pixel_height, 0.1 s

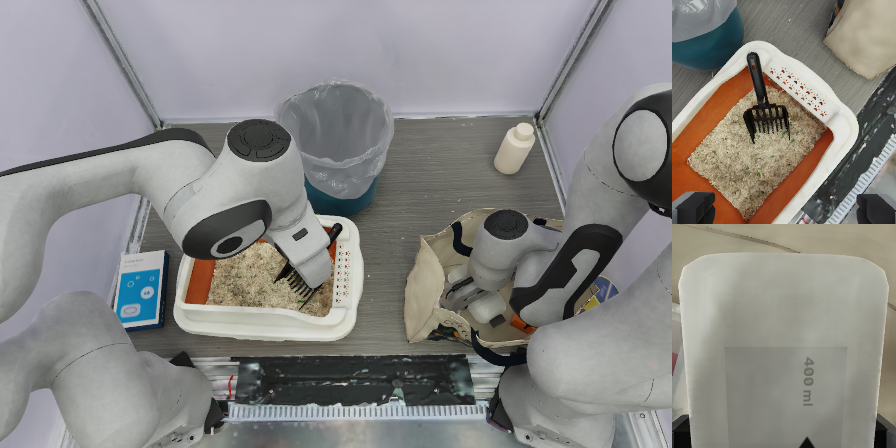R 304 924 339, 8 99 -10, 89 -2 45, 77. L -99 636 322, -1 100 2, 61 2 -79, 78. Camera 956, -2 86 50, 100 3 0

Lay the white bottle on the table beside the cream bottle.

R480295033500499501494
